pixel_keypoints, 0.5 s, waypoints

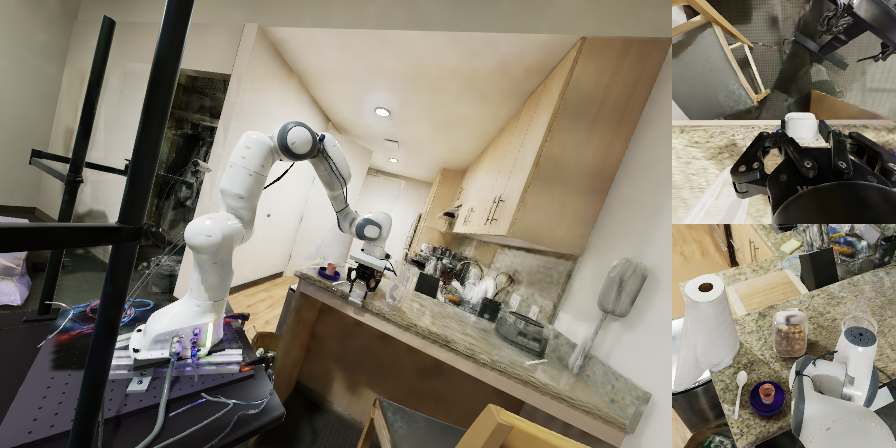R 90 290 903, -30 95 7, -89 -31 33, 57. Camera 344, 30 -95 -8

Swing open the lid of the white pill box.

R531558474530599513516590507
